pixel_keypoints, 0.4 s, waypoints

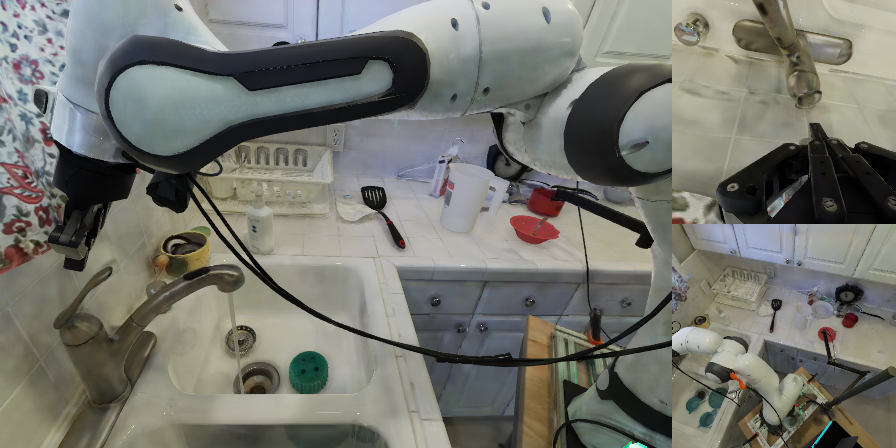R -336 48 423, -47 80 37, 23 52 -82, 0. Camera 569, 6 -85 -51

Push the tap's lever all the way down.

R267443513250552507246564516
